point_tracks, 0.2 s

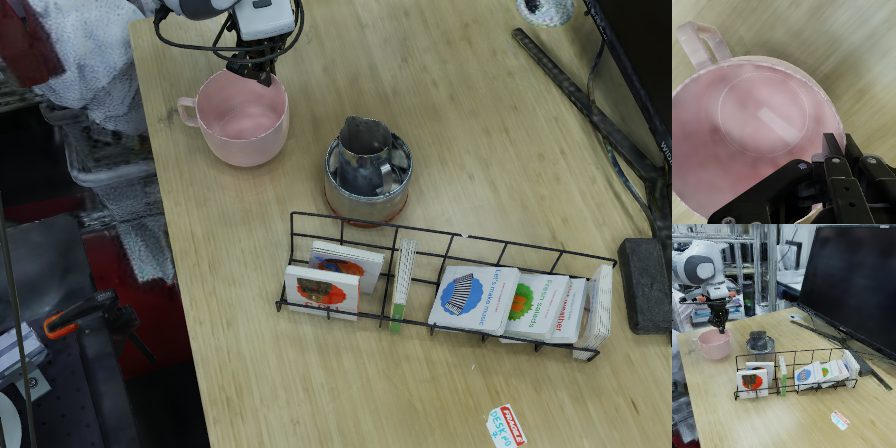R -99 -209 1090, 0 46 89, 51 -77 39, 8. Camera 957, 0 -46 -89
0: (257.9, 15.3, 0.983)
1: (260.1, 81.7, 1.084)
2: (270.9, 68.0, 1.095)

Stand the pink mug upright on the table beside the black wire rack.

0: (261.9, 14.5, 0.992)
1: (265.0, 79.0, 1.094)
2: (272.7, 69.3, 1.102)
